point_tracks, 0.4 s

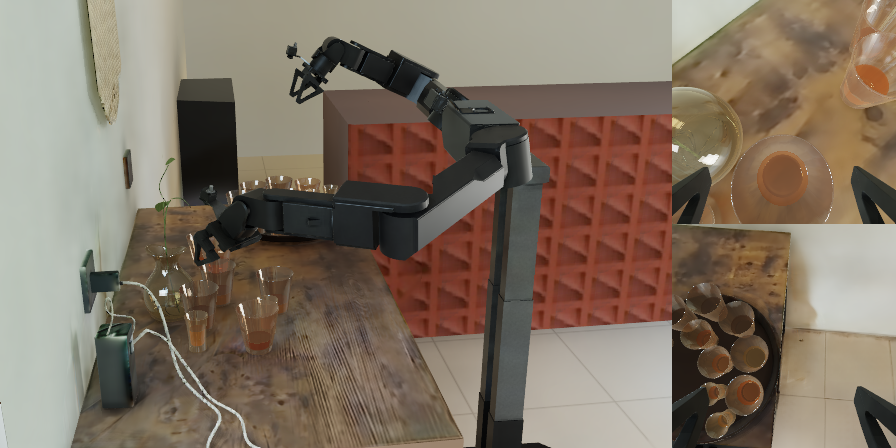R -111 -361 2241, -62 77 12, -23 -33 91, 98. L -252 61 1657, -52 57 63, 60 -29 75, 93. Camera 737, 0 -94 -34
0: (323.2, 62.3, 2.226)
1: (300.7, 100.1, 2.187)
2: (292.9, 92.3, 2.295)
10: (241.2, 220.4, 1.581)
11: (234.4, 245.1, 1.699)
12: (195.8, 262.1, 1.615)

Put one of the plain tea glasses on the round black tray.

0: (323.2, 62.3, 2.226)
1: (300.7, 100.1, 2.186)
2: (292.9, 92.3, 2.296)
10: (241.3, 227.6, 1.587)
11: (234.6, 252.4, 1.705)
12: (196.1, 269.1, 1.620)
